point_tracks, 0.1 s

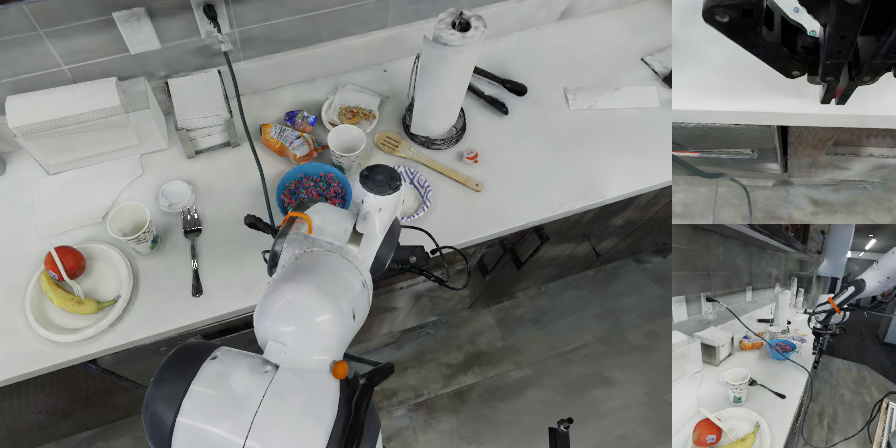R 68 83 1074, -1 45 89, 95 -28 15, 7. Camera 1037, 0 -45 -89
0: (370.6, 238.9, 0.967)
1: (361.0, 263.8, 1.072)
2: (372.7, 260.2, 1.076)

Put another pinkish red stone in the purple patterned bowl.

0: (379.1, 211.9, 0.940)
1: (370.0, 239.8, 1.046)
2: (378.8, 237.0, 1.049)
